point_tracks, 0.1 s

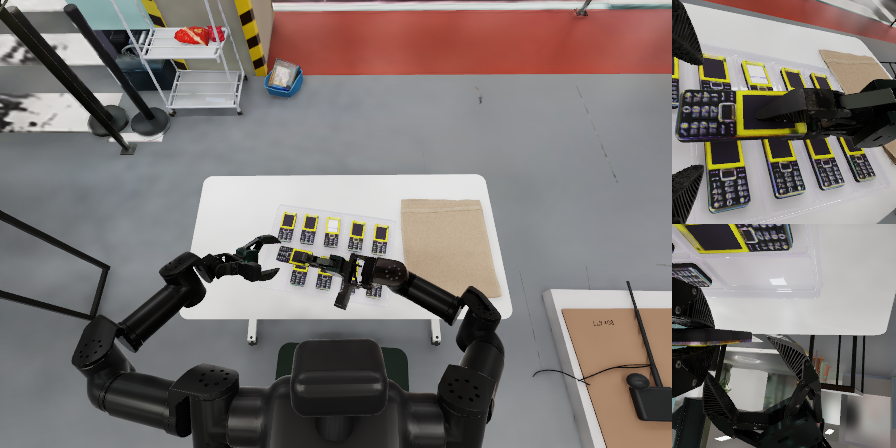R -124 117 1166, -91 -15 38, -30 -38 -88, 13. L -184 107 1176, 68 -6 73, -9 98 16, 88. Camera 1243, -2 -42 -91
0: (331.7, 265.2, 1.121)
1: (301.6, 259.8, 1.181)
2: (297.7, 256.9, 1.152)
10: (252.3, 259.9, 1.089)
11: (281.3, 270.2, 1.185)
12: (283.3, 239.8, 1.168)

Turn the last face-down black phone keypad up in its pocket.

0: (331.7, 264.9, 1.118)
1: (300.9, 257.8, 1.172)
2: (298.1, 258.3, 1.154)
10: (252.4, 259.8, 1.089)
11: (281.3, 270.2, 1.185)
12: (283.3, 239.7, 1.168)
